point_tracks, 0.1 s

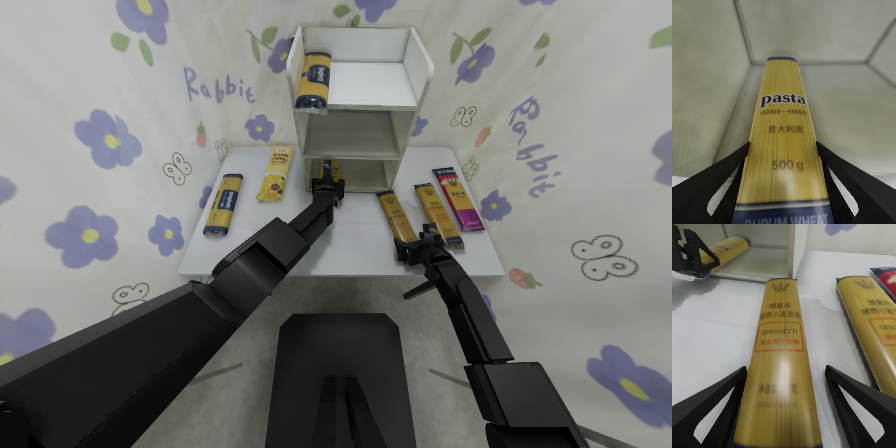R 244 47 628, -21 -46 86, 97 -20 13, 89. L -26 -160 729, 4 -52 86, 100 5 -2, 69. Base. Camera 587, 1 -50 -87
0: (432.5, 260.6, 0.524)
1: (393.9, 241.5, 0.621)
2: (424.1, 234.8, 0.635)
10: (326.8, 194.5, 0.626)
11: (340.9, 183.2, 0.728)
12: (317.9, 182.2, 0.729)
base: (0.000, 0.000, 0.000)

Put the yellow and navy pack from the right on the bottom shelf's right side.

0: (432.0, 260.6, 0.524)
1: (399.3, 240.3, 0.623)
2: (418.1, 236.0, 0.632)
10: (326.9, 194.9, 0.627)
11: (335.6, 183.5, 0.729)
12: (322.8, 183.0, 0.730)
base: (0.000, 0.000, 0.001)
